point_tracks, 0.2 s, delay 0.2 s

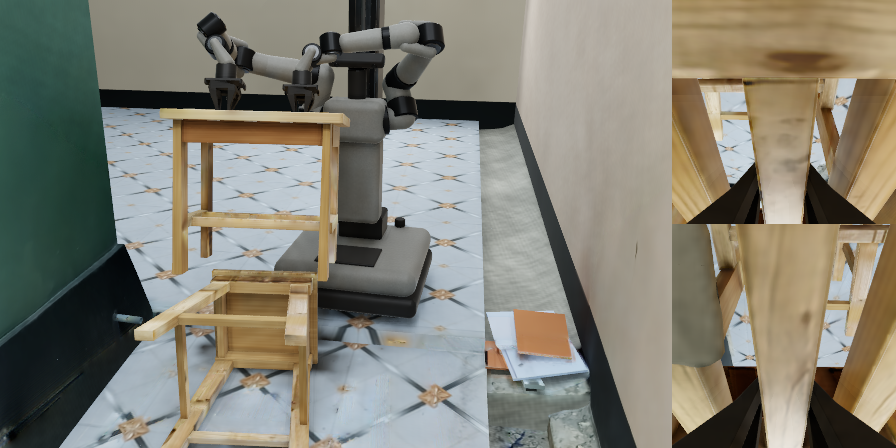R -303 -295 1785, -4 99 -12, 100 3 -8, 25. L -103 -303 1905, -4 99 -10, 100 3 -7, 24. Camera 510, 0 -94 -34
0: (226.4, 71.3, 1.799)
1: (215.3, 114.2, 1.786)
2: (231.9, 114.6, 1.783)
10: (301.9, 77.8, 1.917)
11: (307.7, 118.6, 1.904)
12: (292.4, 118.3, 1.906)

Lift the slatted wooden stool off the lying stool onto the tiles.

0: (225.6, 73.1, 1.800)
1: (220.0, 116.3, 1.789)
2: (227.3, 116.3, 1.787)
10: (301.8, 79.0, 1.918)
11: (303.7, 119.8, 1.907)
12: (296.8, 119.7, 1.909)
